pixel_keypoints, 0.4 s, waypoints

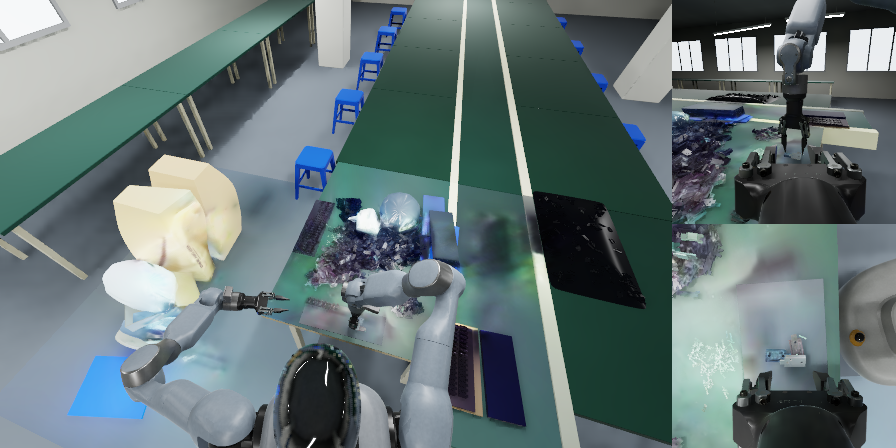R 86 439 1258, 2 64 77, -33 73 -60, 55. L -203 332 1160, 99 10 12, 0 77 -64, 43. Camera 1284, -2 -64 -77

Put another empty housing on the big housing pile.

R520631500521637497517656503 L422617500450629504452611497
